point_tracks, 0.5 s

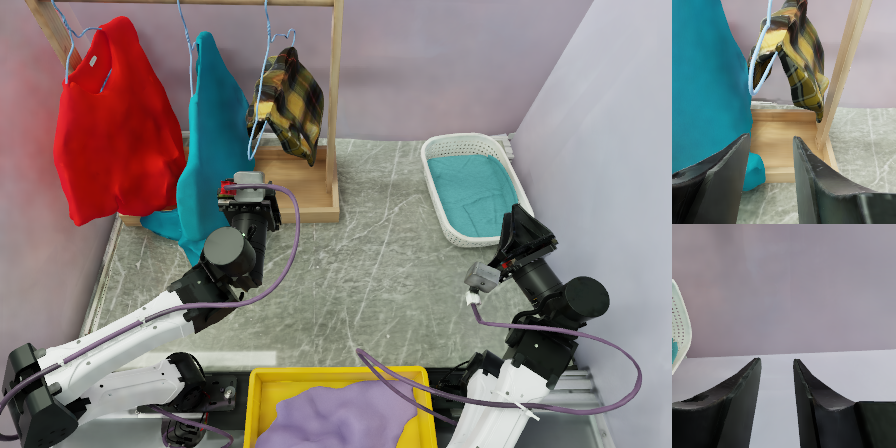R 305 -14 731, -44 -81 40, 8 -47 -88, 29. L -140 -70 758, 0 -90 43, 100 1 1, 35. Camera 974, 4 -53 -85
0: (555.6, 274.9, 0.684)
1: (504.9, 222.8, 0.753)
2: (517.5, 209.0, 0.710)
10: (252.3, 246.9, 0.706)
11: (273.5, 185.7, 0.758)
12: (243.1, 185.4, 0.758)

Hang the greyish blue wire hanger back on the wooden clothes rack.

0: (555.8, 274.8, 0.684)
1: (504.9, 222.9, 0.753)
2: (517.5, 208.9, 0.709)
10: (251.7, 250.5, 0.712)
11: (273.1, 190.5, 0.768)
12: (243.0, 189.6, 0.766)
